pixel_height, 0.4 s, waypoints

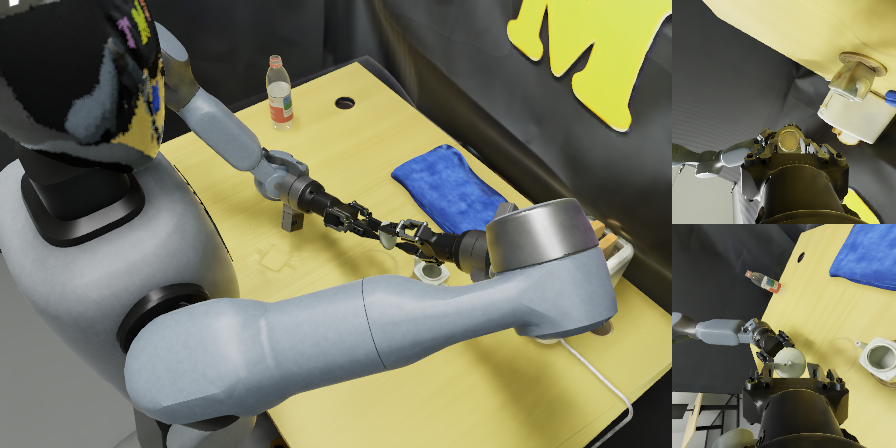R 98 837 675, -64 51 58, 59 80 -5, 55. L 82 846 688, 74 -15 -65, 64 45 62, 36. Camera 1026, 0 76 65, 100 1 0

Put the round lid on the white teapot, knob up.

R390237189500499499459 L381234180500499500513
